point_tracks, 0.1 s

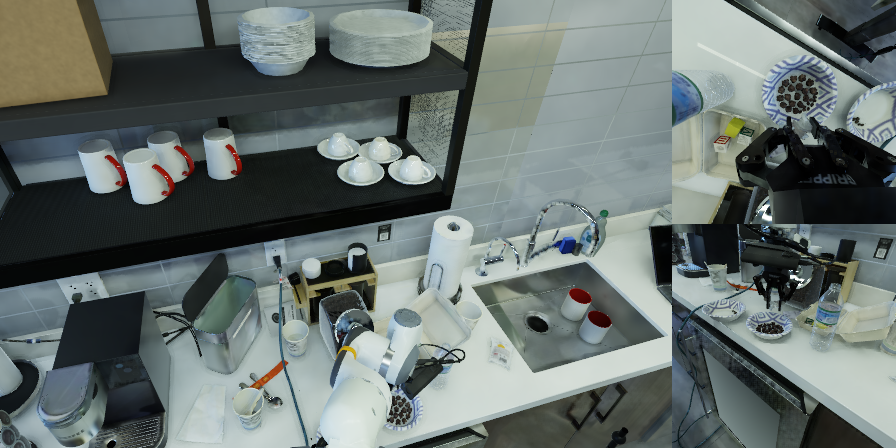R 167 494 1310, -3 75 66, -76 41 -51, 37. Camera 1287, 0 -78 -63
0: (396.6, 367.1, 1.231)
1: (398.1, 383.2, 1.324)
2: (385.0, 394.5, 1.296)

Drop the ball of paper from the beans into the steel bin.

0: (391.0, 356.1, 1.180)
1: (386.2, 375.8, 1.266)
2: (381.4, 379.9, 1.256)
